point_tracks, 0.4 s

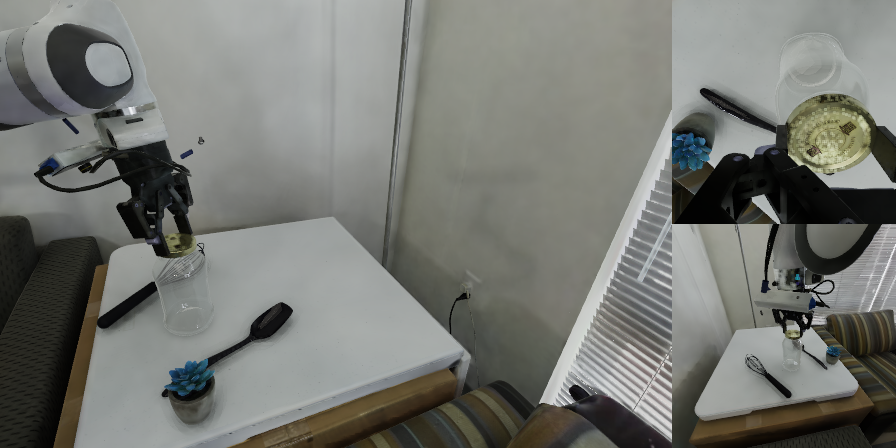R -268 29 605, 13 89 43, 17 -45 88, 64. Camera 486, 5 -90 -44
0: (148.7, 172.1, 0.554)
1: (159.1, 254.5, 0.568)
2: (187.7, 229.5, 0.642)

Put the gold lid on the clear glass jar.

0: (158.3, 174.6, 0.571)
1: (163.0, 250.4, 0.593)
2: (188.3, 241.4, 0.624)
